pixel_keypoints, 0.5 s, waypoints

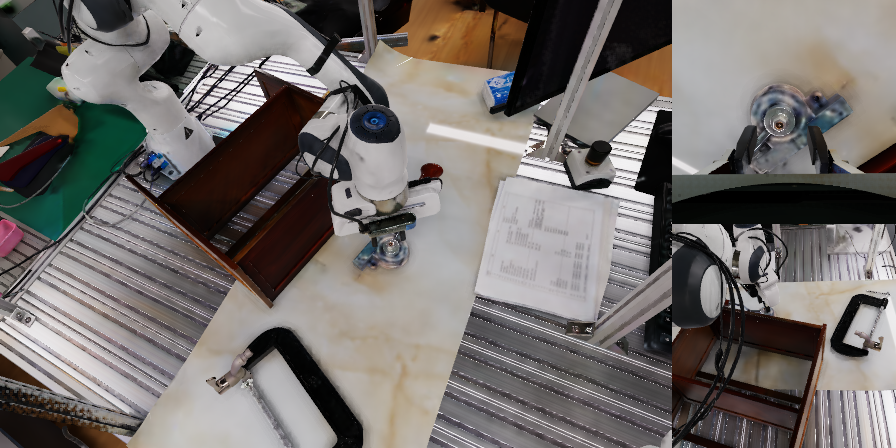R 106 28 824, 18 51 84, -97 23 7, 50. Camera 795, -19 -52 -84

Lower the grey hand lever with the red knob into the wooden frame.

R550490542568529537539540536
